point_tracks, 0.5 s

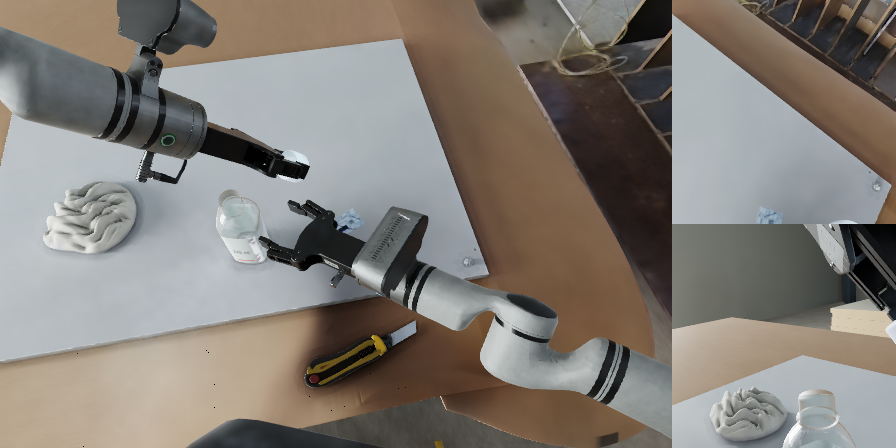R -75 2 578, -83 -34 44, 53 -74 41, 62. L -61 -75 505, 58 10 81, 70 45 -56, 36. Camera 708, 0 -45 -89
0: (355.3, 257.9, 0.525)
1: (266.0, 247.9, 0.561)
2: (299.7, 204.8, 0.595)
10: (205.2, 136.6, 0.408)
11: (301.5, 171.8, 0.489)
12: (272.8, 154.8, 0.520)

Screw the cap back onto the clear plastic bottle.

0: (344.6, 260.8, 0.527)
1: (257.1, 251.4, 0.566)
2: (291.3, 207.5, 0.598)
10: (205.3, 136.6, 0.408)
11: (297.7, 169.6, 0.493)
12: (276.3, 156.9, 0.517)
